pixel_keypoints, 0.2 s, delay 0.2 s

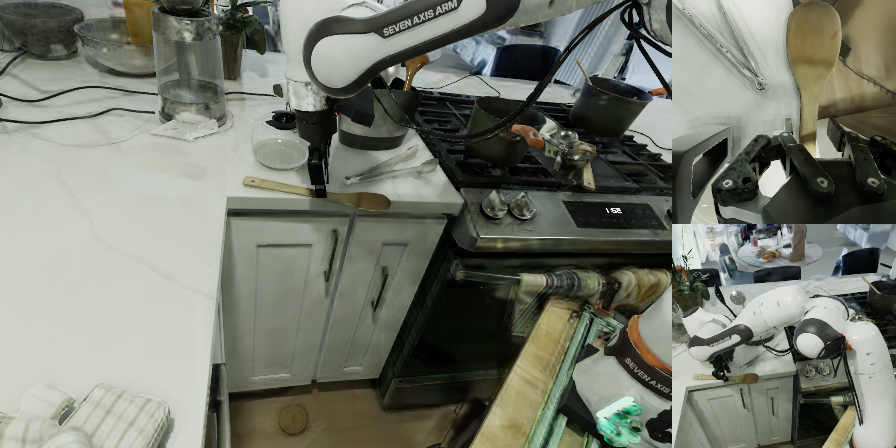R -27 -76 758, 6 79 61, -5 62 -79, 47. Camera 445, 15 -76 -63

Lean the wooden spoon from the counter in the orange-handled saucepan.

R483369511490439507487464514
